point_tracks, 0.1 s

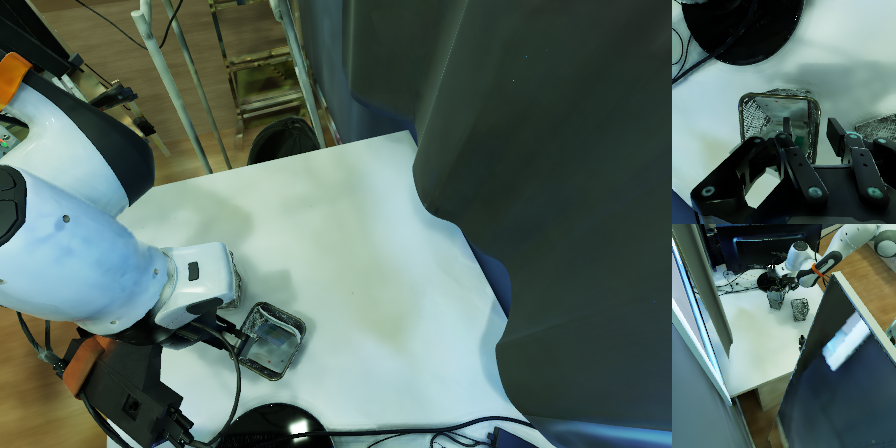R -152 171 465, 20 53 83, -88 -27 39, 41. Camera 628, 1 -45 -89
0: (186.0, 315.9, 0.366)
1: (250.1, 347.2, 0.453)
2: (219.3, 330.4, 0.477)

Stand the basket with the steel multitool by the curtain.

0: (144.3, 295.3, 0.318)
1: (217.8, 334.4, 0.410)
2: (188.6, 309.8, 0.433)
